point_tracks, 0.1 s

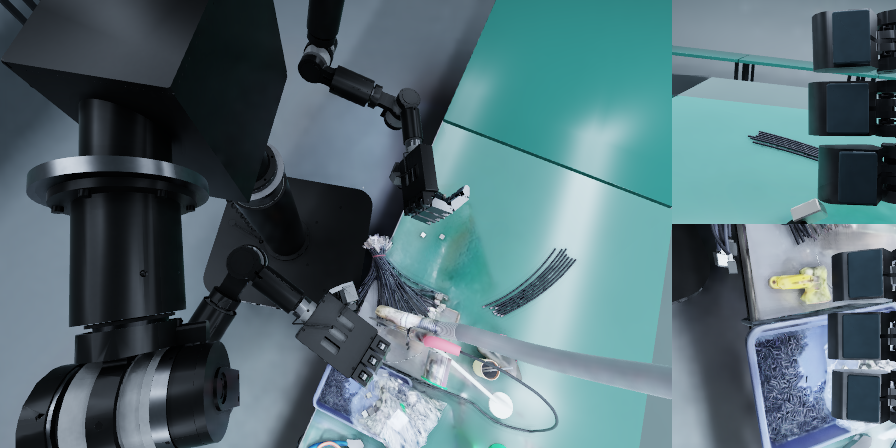R 43 237 717, -10 24 97, -27 -94 21, 31, tips -112 -67 129, -102 -103 127, -78 -122 128, -55 -140 121. L 298 -54 841, 91 11 40, 26 58 -77, 11, tips -113 71 126, -91 89 118, -66 106 119, -43 123 111. Base. Camera 920, 0 -32 -95
0: (364.7, 332.9, 0.601)
1: (358.1, 339.4, 0.712)
2: (351.8, 316.6, 0.723)
3: (-0.112, -0.067, 0.129)
4: (-0.102, -0.103, 0.127)
5: (-0.078, -0.122, 0.128)
6: (-0.055, -0.140, 0.121)
10: (410.8, 197.0, 0.794)
11: (450.7, 206.8, 0.829)
12: (444.4, 200.5, 0.853)
13: (-0.113, 0.071, 0.126)
14: (-0.091, 0.089, 0.118)
15: (-0.066, 0.106, 0.119)
16: (-0.043, 0.123, 0.111)
base: (0.000, 0.000, 0.000)

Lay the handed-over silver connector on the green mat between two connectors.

0: (358.6, 362.1, 0.604)
1: (350.8, 365.7, 0.714)
2: (350.0, 337.7, 0.727)
3: (-0.112, -0.065, 0.131)
4: (-0.107, -0.110, 0.131)
5: (-0.084, -0.129, 0.131)
6: (-0.060, -0.148, 0.124)
10: (420.7, 199.1, 0.787)
11: (451.8, 210.0, 0.850)
12: (443.9, 204.0, 0.871)
14: (-0.091, 0.090, 0.118)
base: (0.000, 0.000, -0.001)
